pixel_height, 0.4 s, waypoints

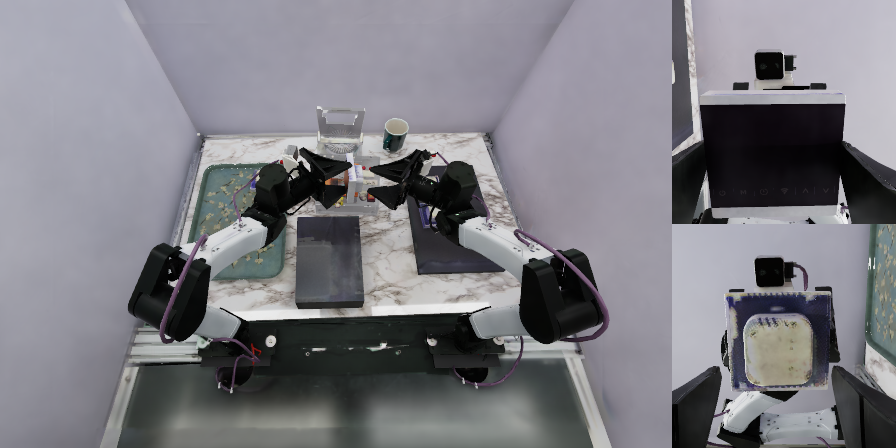R 99 573 449, -85 2 53, 1 100 -2, 77. L 21 574 460, 78 2 62, 1 -100 3, 87. Camera 851, 0 87 49, 100 0 0

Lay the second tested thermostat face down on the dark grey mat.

R365178277500498501499 L344176275499499500481
